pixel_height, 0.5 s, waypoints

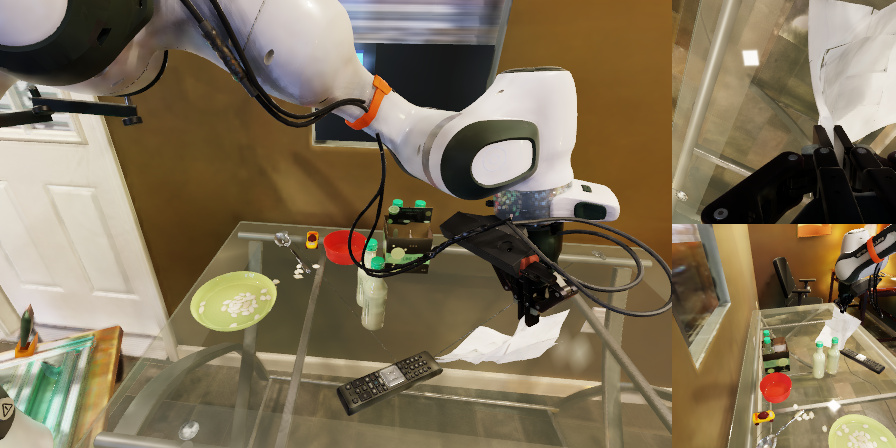R 295 372 380, 21 97 -12, -32 18 93, 9. Camera 546, 1 50 87, 100 -1 0

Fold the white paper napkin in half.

R524308178501501503491
